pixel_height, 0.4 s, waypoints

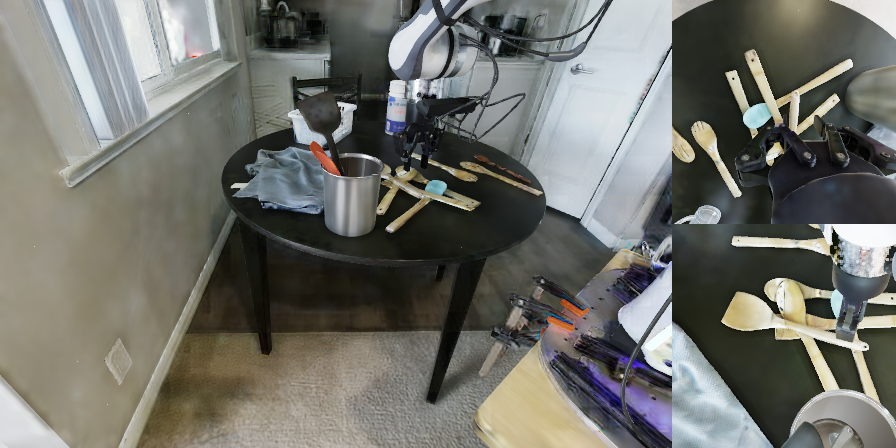R 220 344 807, 4 99 -10, -92 0 -38, 51. Camera 456, 1 55 83, 100 -2 0

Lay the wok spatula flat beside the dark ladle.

R412172088501503499499
